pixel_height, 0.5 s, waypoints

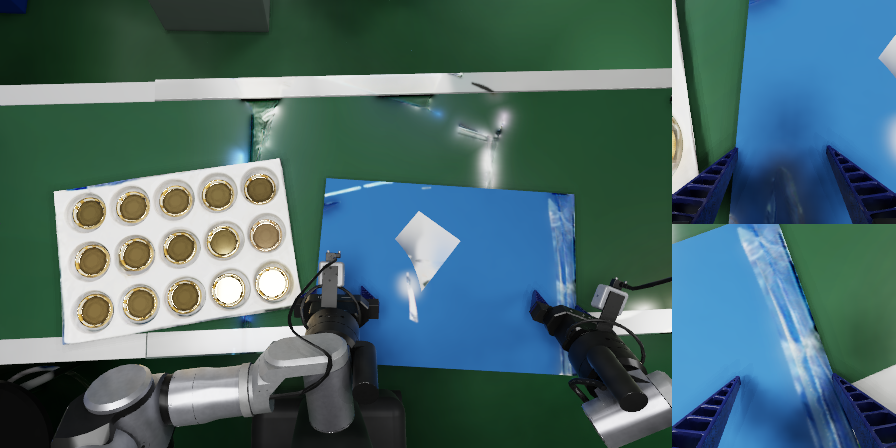R 473 860 0, 12 80 58, 94 10 -32, 92. L 30 860 24, 9 86 51, 100 -10 -2, 90. Camera 877, 3 98 18, 100 -3 0

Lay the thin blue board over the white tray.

R563300026501500501499 L336289028500501499499
